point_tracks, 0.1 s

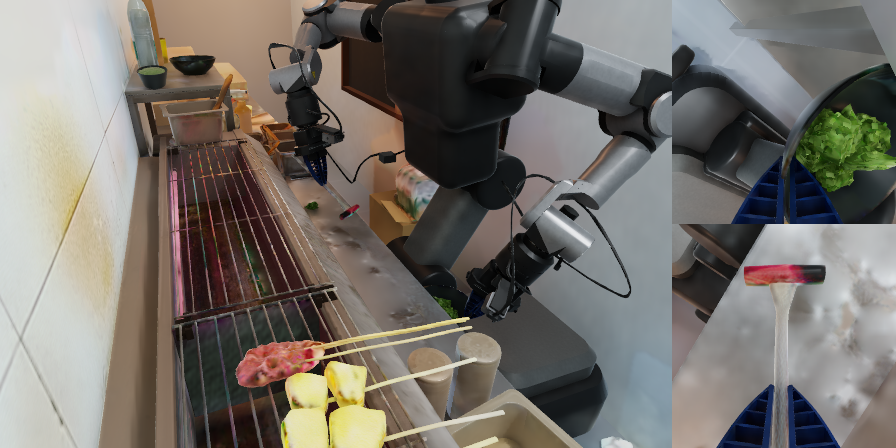R -41 -123 1186, 26 93 27, -64 37 -68, 9. L 305 204 959, -41 71 58, -83 -55 7, 3. Camera 583, -1 -88 -48
0: (310.0, 139.0, 1.154)
1: (324.9, 179.0, 1.196)
2: (318.1, 182.2, 1.176)
10: (502.9, 280.2, 0.890)
11: (464.9, 310.2, 0.960)
12: (473.6, 316.0, 0.958)

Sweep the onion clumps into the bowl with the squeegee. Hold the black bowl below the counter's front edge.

0: (300.5, 132.7, 1.210)
1: (313.2, 172.0, 1.248)
2: (308.2, 173.8, 1.235)
10: (503.0, 280.2, 0.890)
11: (465.6, 310.6, 0.960)
12: (473.1, 315.6, 0.959)
